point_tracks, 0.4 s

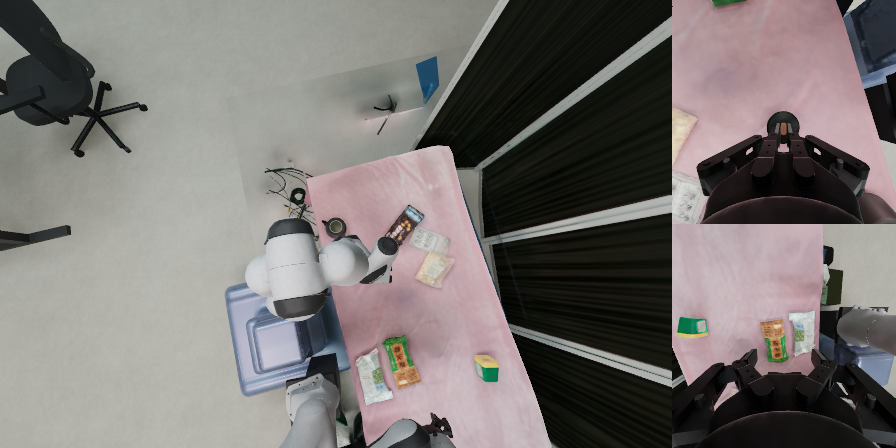R 260 618 862, -2 18 98, -99 16 -5, 85. L 167 206 1186, -1 41 91, -100 -6 2, 10. Camera 1273, 0 -18 -98
0: (432.4, 442.7, 0.744)
1: (434.4, 416.3, 0.865)
2: (402.2, 423.0, 0.859)
10: (378.5, 263.6, 1.077)
11: (371.0, 271.1, 1.186)
12: (377.8, 271.5, 1.186)

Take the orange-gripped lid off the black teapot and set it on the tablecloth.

10: (377.7, 262.0, 1.103)
11: (371.4, 268.6, 1.214)
12: (375.9, 268.9, 1.214)
